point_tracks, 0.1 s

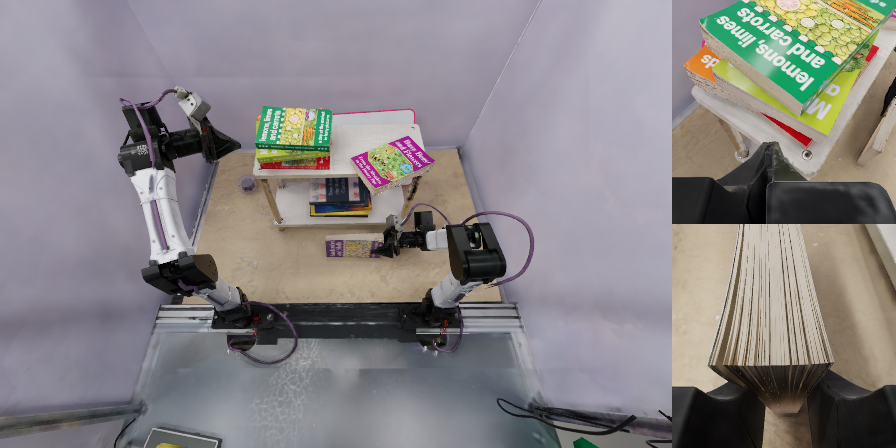R 134 83 979, -97 7 21, 7 -81 58, 25. L -260 -210 713, 78 -39 48, 60 69 -41, 0. Camera 952, -1 -49 -87
0: (408.4, 245.6, 0.953)
1: (373.7, 252.8, 0.965)
2: (373.6, 241.8, 0.992)
10: (187.5, 155.8, 0.655)
11: (237.5, 145.3, 0.709)
12: (234.0, 140.9, 0.717)

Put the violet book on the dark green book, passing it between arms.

0: (408.3, 245.2, 0.954)
1: (373.7, 250.8, 0.970)
2: (373.6, 243.0, 0.988)
10: (187.5, 155.8, 0.655)
11: (237.5, 145.2, 0.709)
12: (234.0, 140.9, 0.717)
